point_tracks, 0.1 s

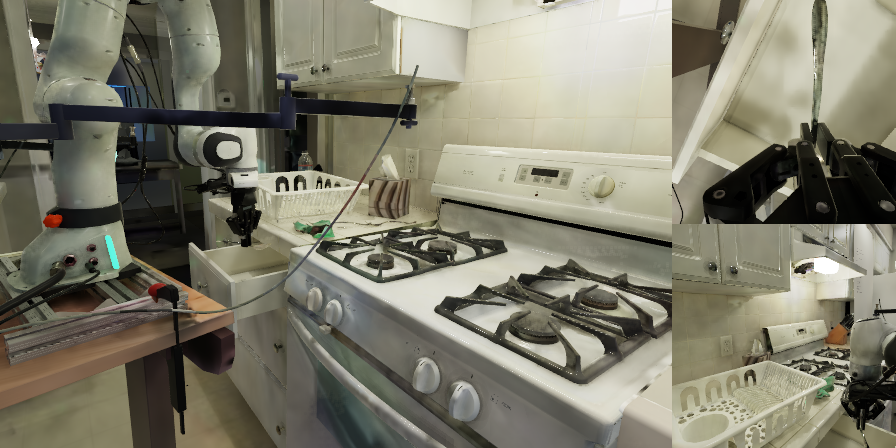R -259 52 1154, 0 97 25, 43 -23 87, 8. Camera 323, 1 -97 -25
0: (243.7, 201.1, 1.123)
1: (242.9, 243.3, 1.141)
2: (249.1, 240.7, 1.166)

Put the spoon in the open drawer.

0: (244.9, 227.6, 1.141)
1: (244.7, 268.4, 1.162)
2: (249.0, 266.3, 1.180)
